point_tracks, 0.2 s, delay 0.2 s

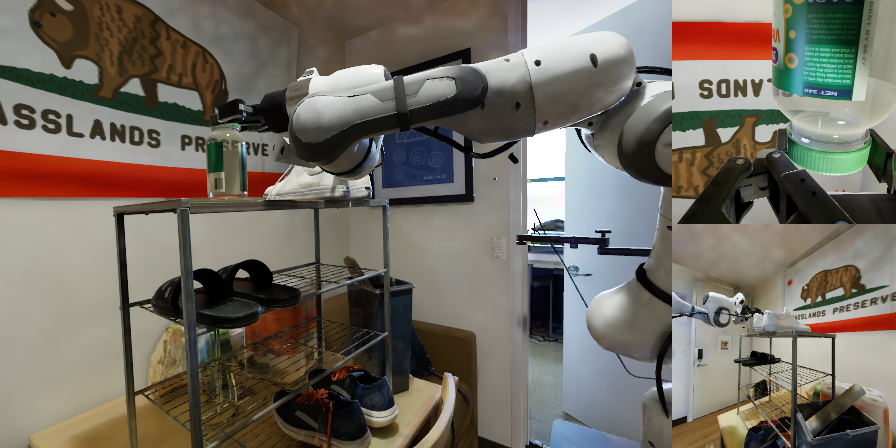R -222 -202 659, -90 4 42, -42 5 -90, 58. Camera 608, -3 -100 -5
0: (275.1, 113.3, 0.608)
1: (239.6, 128.2, 0.695)
2: (211.4, 119.5, 0.624)

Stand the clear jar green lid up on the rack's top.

0: (275.9, 119.3, 0.613)
1: (234.7, 129.8, 0.683)
2: (220.9, 125.8, 0.648)
